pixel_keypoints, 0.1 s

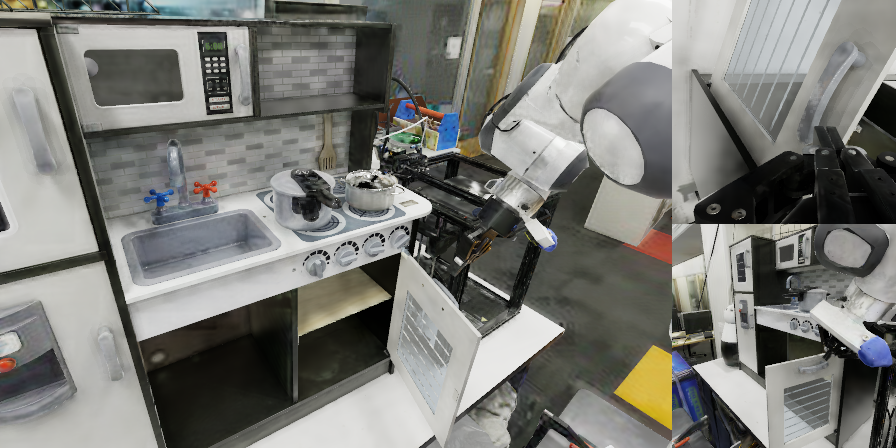R 252 96 834, -58 78 24, -57 -18 -80, 3. Camera 916, 4 -87 -48

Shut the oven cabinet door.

R657525507626592511623591519
